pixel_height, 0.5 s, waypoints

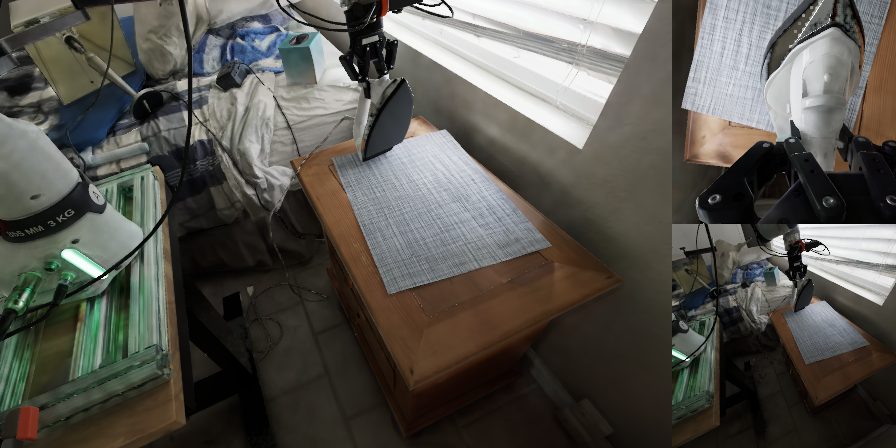R 45 358 725, 10 96 -25, -87 -4 -49, 37. Camera 815, -9 74 67, 99 12 0

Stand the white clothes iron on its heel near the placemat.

R372082480491499490463
